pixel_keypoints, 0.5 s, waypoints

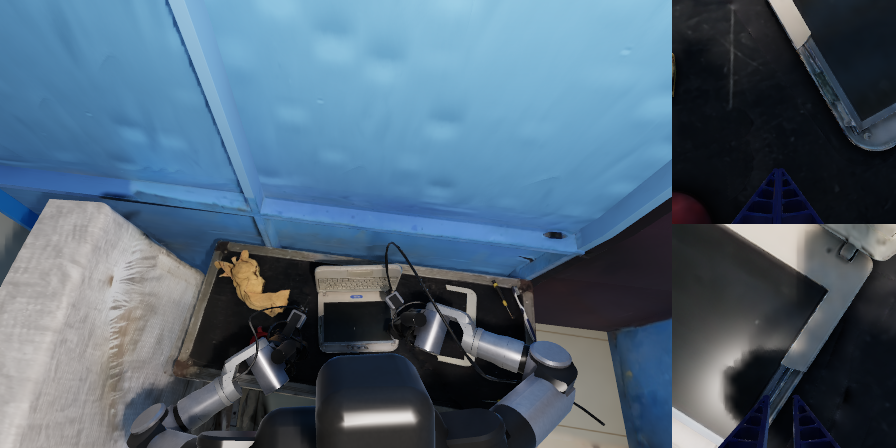R 198 319 1256, -22 15 96, 83 -49 27, 17. L -119 355 1201, 21 3 98, 90 40 -20, 2. Camera 1299, 0 -47 -88

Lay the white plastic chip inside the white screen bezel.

R536659496522655499530650496 L417689489433674492429672490
